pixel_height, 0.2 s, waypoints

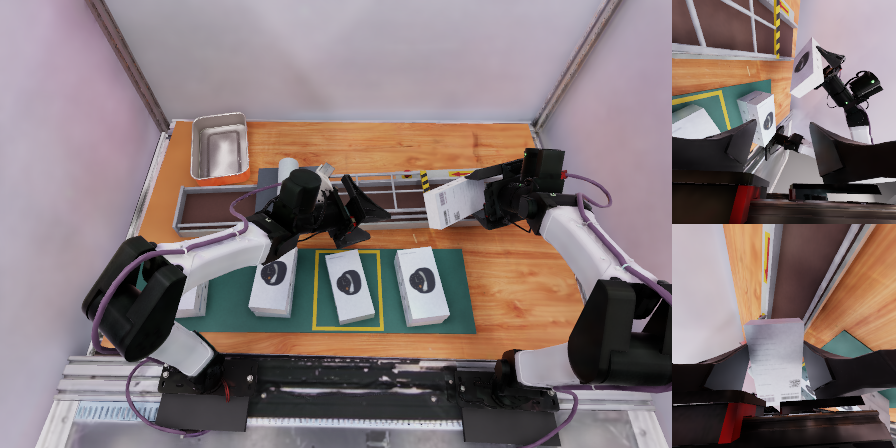R 303 711 492, -9 73 68, 23 68 -69, 79. L 67 683 399, 83 40 39, 42 -91 4, 86. Camera 855, -2 86 51, 100 2 0

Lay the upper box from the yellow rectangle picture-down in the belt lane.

R486194137477514484488 L359242131498489527500
